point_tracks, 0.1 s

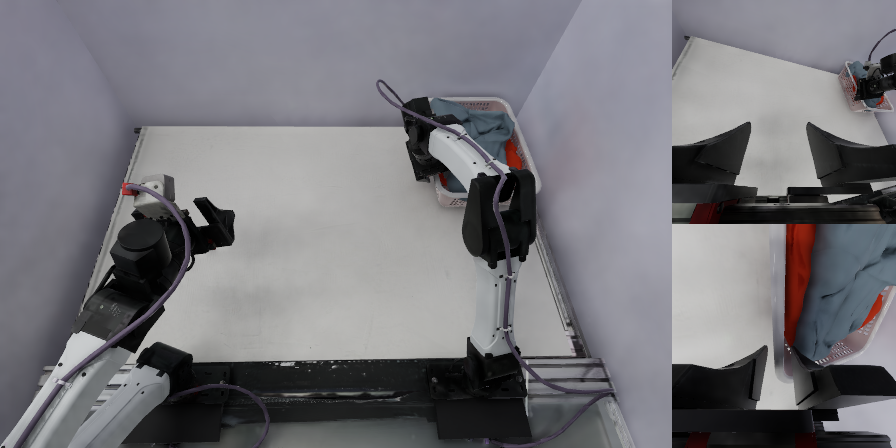R 256 -127 973, 35 6 94, 91 -26 -32, 37. L -243 -13 715, 11 -69 72, 96 -13 -27, 88. Camera 858, 2 -52 -85
0: (430.0, 165.0, 0.861)
1: (424.6, 177.8, 0.982)
2: (446.5, 171.2, 0.964)
10: (182.0, 265.7, 0.629)
11: (232.5, 213.1, 0.700)
12: (183.1, 220.8, 0.729)

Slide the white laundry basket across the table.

0: (430.9, 167.6, 0.877)
1: (424.4, 180.1, 0.999)
2: (446.1, 173.9, 0.982)
10: (181.9, 265.6, 0.629)
11: (232.5, 213.0, 0.700)
12: (183.1, 220.7, 0.729)
